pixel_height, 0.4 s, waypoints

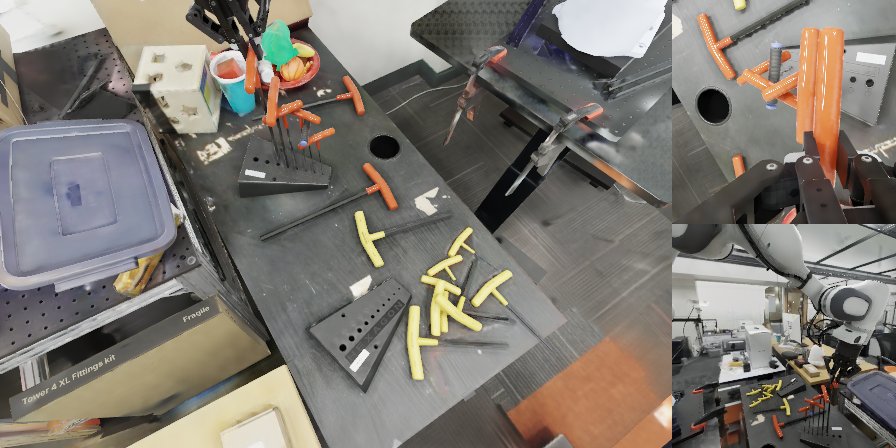R -133 397 506, 26 96 -8, -97 26 -1, 16. Camera 706, 0 89 45, 100 0 0

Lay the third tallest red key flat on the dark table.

R251017314497507508485
